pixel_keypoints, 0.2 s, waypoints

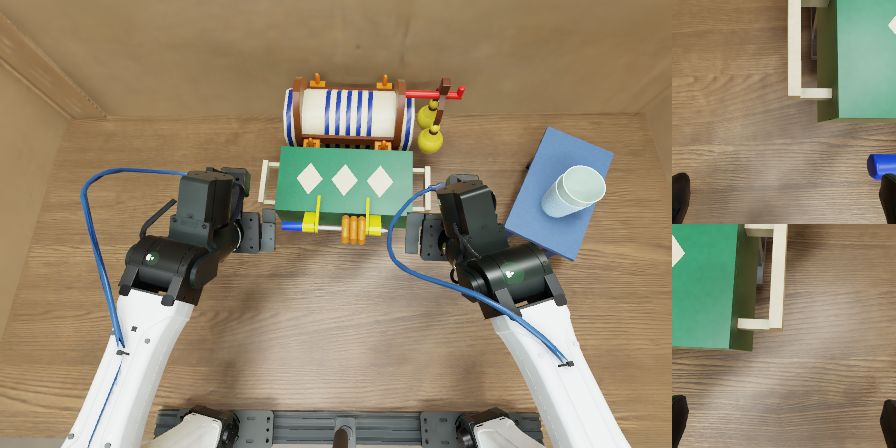R 183 5 638, 4 -21 98, 100 2 -4, 92. L -163 -6 653, 7 -22 97, 100 4 -6, 92. Camera 869, -3 -33 -94

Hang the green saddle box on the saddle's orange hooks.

R631557476576519481646524476 L382541486440514489375509488
